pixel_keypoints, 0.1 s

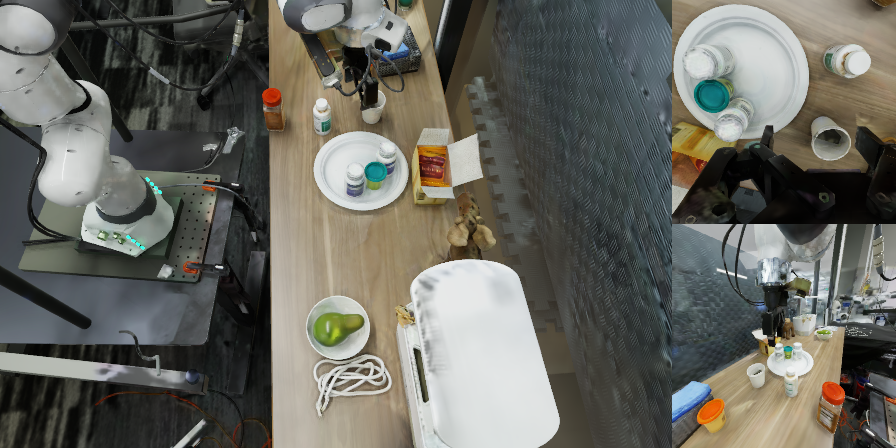R 45 -278 1006, 3 42 91, -38 -83 40, 75. Camera 931, 0 -45 -89

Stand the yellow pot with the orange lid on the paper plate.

R527222516534311512515266513
